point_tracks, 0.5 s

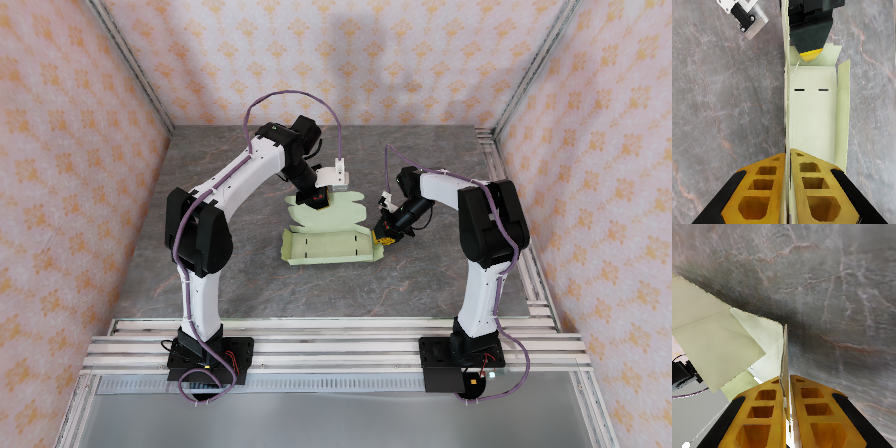R 119 48 909, -58 62 53, 80 30 53, 1. L -26 -54 830, 47 50 73, 0 82 -57, 1. Camera 851, 0 -49 -87
0: (407.6, 214.0, 0.845)
1: (375.3, 239.9, 0.903)
2: (380.6, 241.9, 0.914)
10: (300.4, 174.6, 0.743)
11: (325.9, 206.3, 0.824)
12: (326.1, 199.9, 0.836)

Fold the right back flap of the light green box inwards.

0: (407.6, 214.0, 0.845)
1: (372.8, 239.0, 0.898)
2: (383.1, 242.7, 0.919)
10: (300.5, 174.7, 0.744)
11: (325.8, 206.2, 0.825)
12: (326.0, 200.1, 0.837)
